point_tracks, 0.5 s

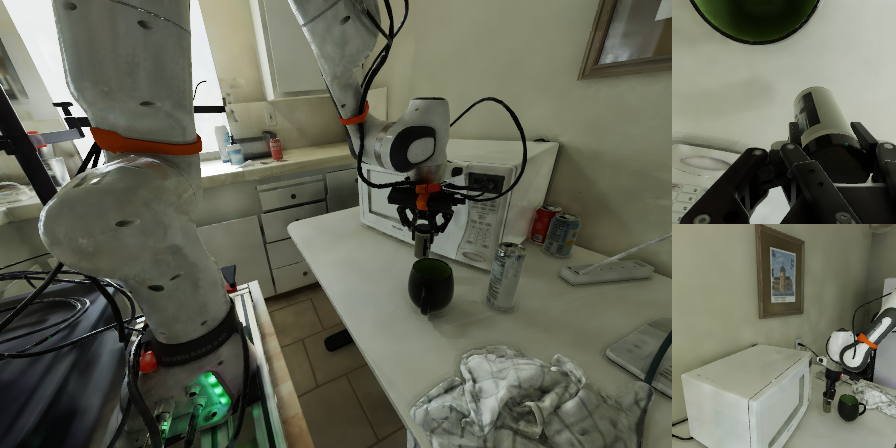R 238 37 687, 14 85 51, -85 -16 51, 44. Camera 469, -9 -90 -42
0: (424.7, 198.1, 0.626)
1: (435.3, 240.0, 0.671)
2: (411.4, 235.5, 0.704)

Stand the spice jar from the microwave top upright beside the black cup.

0: (419.9, 224.0, 0.653)
1: (423.6, 260.4, 0.709)
2: (415.0, 258.7, 0.721)
